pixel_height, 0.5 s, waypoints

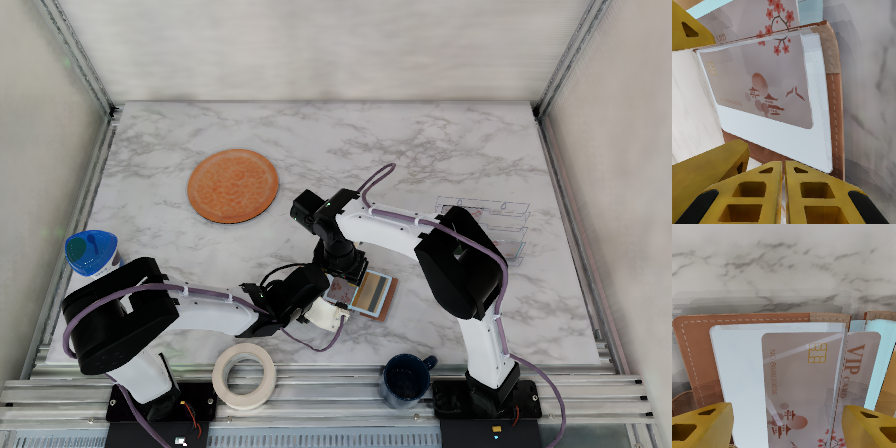R 18 920 412, 2 100 -3, 93 -3 -36, 54. L -29 927 393, 34 73 59, -42 68 -60, 0. Camera 944, 1 86 51, 100 -1 0

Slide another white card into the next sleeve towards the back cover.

R339275024502500502515 L317291002495502503501
